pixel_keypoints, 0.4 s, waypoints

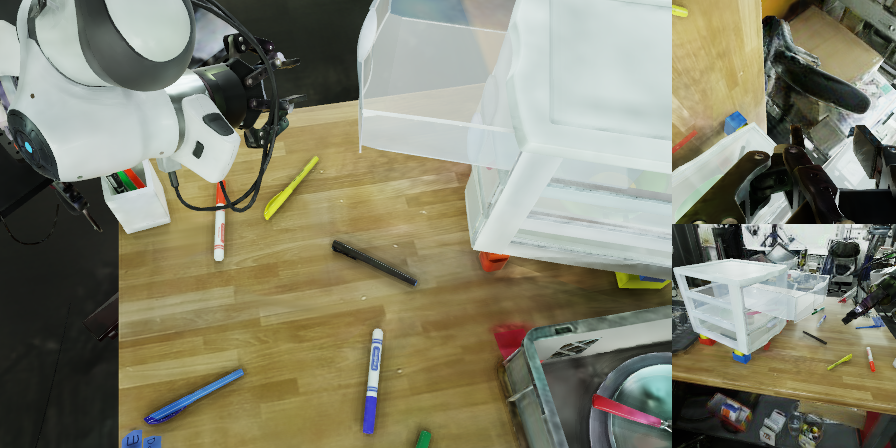R -57 -186 748, 61 -35 71, -16 -94 -31, 36. Camera 777, 1 -47 -88

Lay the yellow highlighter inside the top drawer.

R416331513467361531451311557
